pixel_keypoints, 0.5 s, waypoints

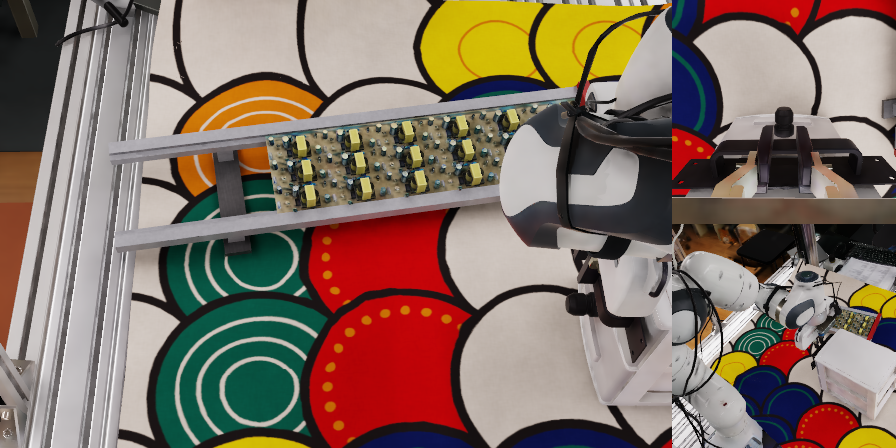R 250 40 851, -2 54 84, 0 -84 54, 18. Camera 892, 2 -54 -84

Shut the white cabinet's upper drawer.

R762407442732573434721469463
